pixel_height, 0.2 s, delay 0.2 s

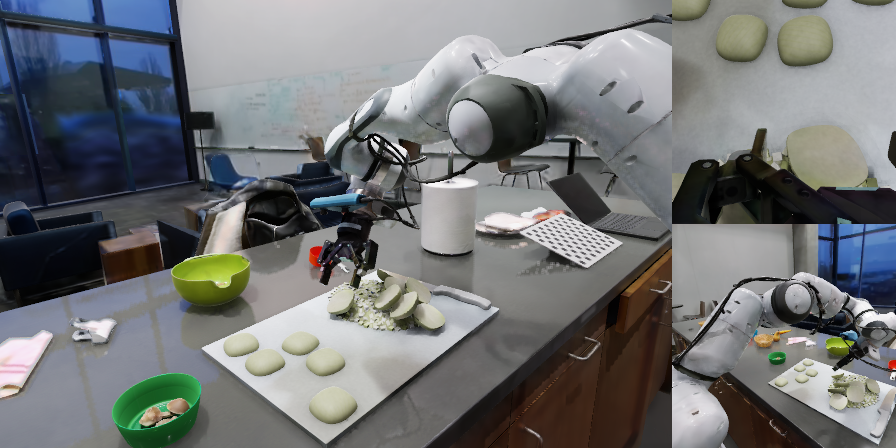R -11 350 795, -32 77 -56, -73 18 66, 88. Camera 429, -1 26 97, 100 4 0

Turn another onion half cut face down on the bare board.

R338305038496500506501
